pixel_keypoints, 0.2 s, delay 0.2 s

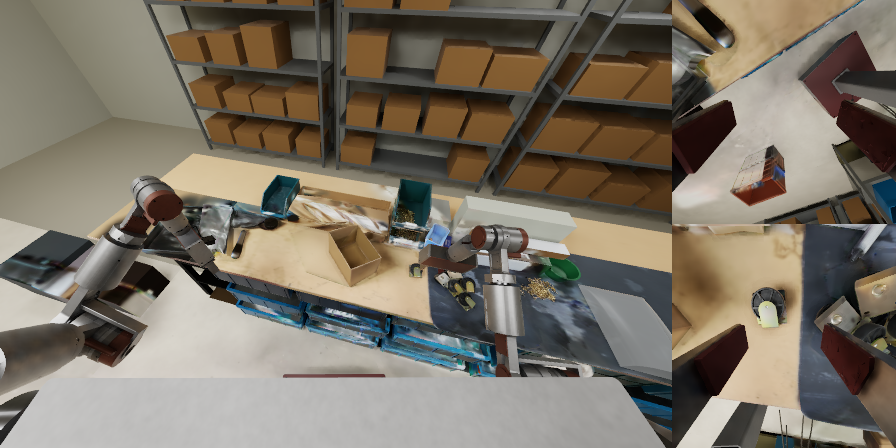R 352 165 839, -5 44 90, 98 21 -4, 61. L -415 121 736, 3 67 74, 72 49 -48, 84. Base. Camera 830, 1 -67 -74

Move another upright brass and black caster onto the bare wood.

R621553466594566468612570473 B500500498
